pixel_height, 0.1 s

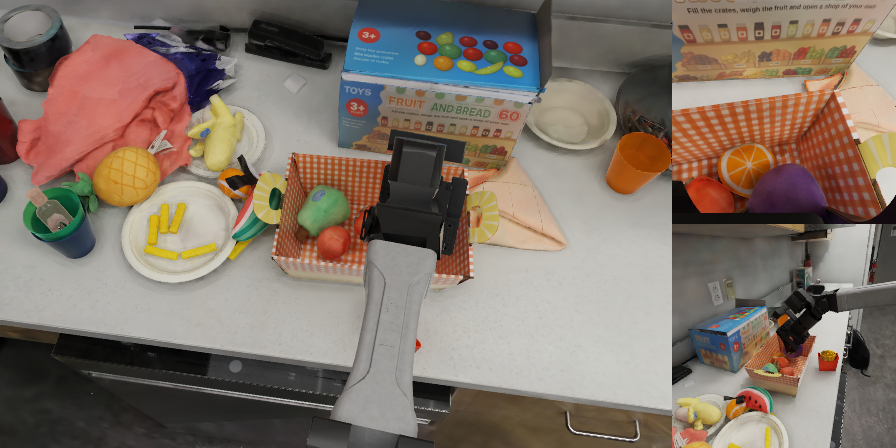R 121 707 401, 28 73 62, 95 -10 -31, 55. Camera 769, 0 86 51, 100 0 0

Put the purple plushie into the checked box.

R417235057499500501486
